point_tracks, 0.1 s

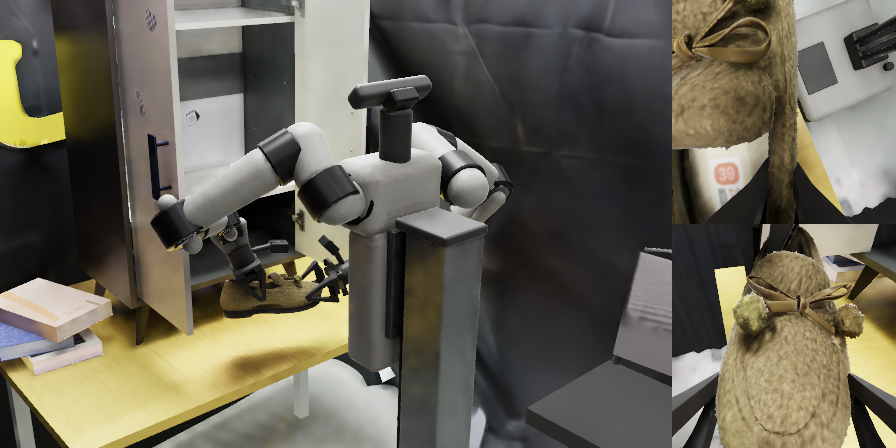R -76 160 1905, -90 37 -23, -36 -32 88, 79. L -175 168 1839, 39 87 31, 26 22 -94, 11. Base. Camera 968, 0 -94 -34
0: (349.1, 271.0, 1.933)
1: (311.3, 298.6, 1.862)
2: (298.1, 282.3, 1.949)
10: (239.1, 252.1, 1.802)
11: (262.1, 298.3, 1.825)
12: (259.8, 294.2, 1.854)
base: (0.000, 0.000, 0.000)

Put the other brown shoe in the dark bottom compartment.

0: (351.0, 273.9, 1.937)
1: (310.7, 298.9, 1.885)
2: (303.2, 289.6, 1.937)
10: (238.9, 250.1, 1.803)
11: (263.4, 297.9, 1.814)
12: (259.0, 289.8, 1.870)
